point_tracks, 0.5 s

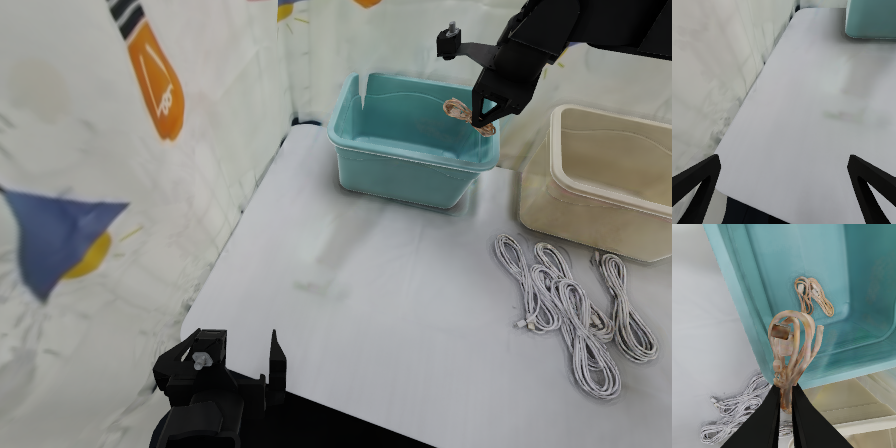R 225 -164 465, -5 41 91, 48 -79 39, 8. L -139 159 413, -7 -47 88, 99 5 11, 99. Base. Camera 557, 0 -50 -86
0: (530.0, 44.7, 0.356)
1: (477.8, 124.7, 0.459)
2: (483.0, 112.9, 0.470)
10: (209.8, 432.3, 0.307)
11: (279.4, 339.1, 0.420)
12: (190.7, 338.1, 0.407)
base: (0.000, 0.000, 0.000)

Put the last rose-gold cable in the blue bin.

0: (483.0, 25.4, 0.379)
1: (443.1, 103.2, 0.485)
2: (445.6, 94.9, 0.493)
10: (209.8, 432.4, 0.307)
11: (279.3, 339.0, 0.420)
12: (190.7, 338.1, 0.407)
base: (0.000, 0.000, -0.001)
